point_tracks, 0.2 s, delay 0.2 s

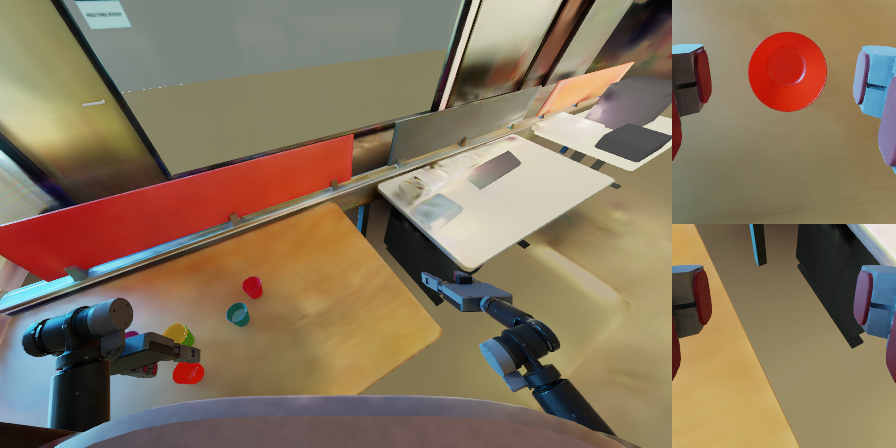R 398 198 867, -2 -5 100, 100 -1 2, 105. L -508 442 723, -4 60 80, 96 -20 20, 106. Base. Camera 972, 0 -69 -73
0: (458.4, 286.6, 0.747)
1: (424.5, 276.5, 0.866)
2: (457.2, 276.1, 0.868)
10: (152.6, 358.7, 0.627)
11: (197.1, 357.2, 0.735)
12: (153.4, 370.0, 0.711)
base: (0.000, 0.000, 0.000)

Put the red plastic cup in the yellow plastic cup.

0: (458.4, 286.6, 0.747)
1: (424.6, 276.5, 0.866)
2: (457.3, 276.1, 0.868)
10: (153.9, 357.0, 0.627)
11: (198.0, 359.8, 0.728)
12: (153.9, 374.4, 0.702)
base: (0.000, 0.000, -0.003)
